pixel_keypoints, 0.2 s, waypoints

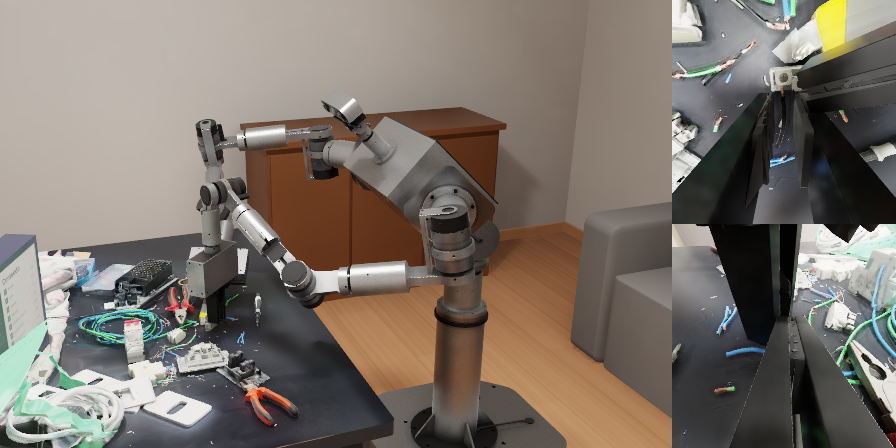R -295 189 1765, -3 70 -71, -100 -4 0, 0. L -278 213 1738, 0 94 35, 40 -32 86, 14. Base. Camera 833, 0 -94 -34

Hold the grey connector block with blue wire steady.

R383562499380619500372619500 L378562497383628496378636499
